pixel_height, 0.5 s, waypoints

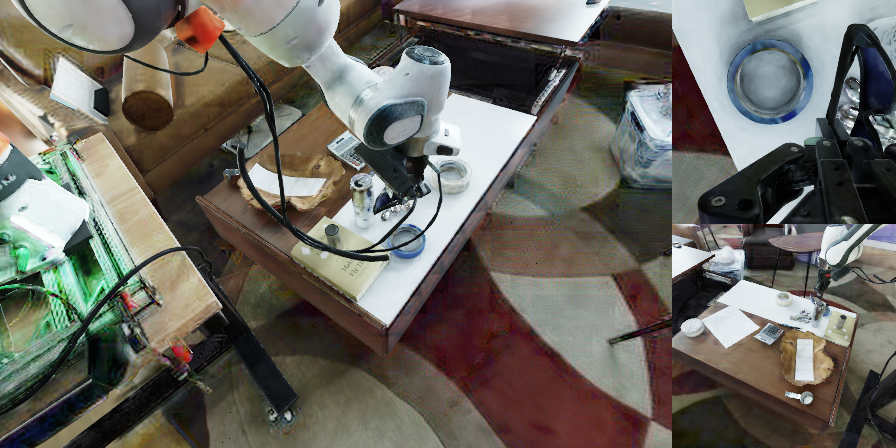R 85 618 539, -7 100 2, -52 -5 85, 5. Camera 746, -9 79 61, 99 12 0

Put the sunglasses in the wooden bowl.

R396162237500500500496
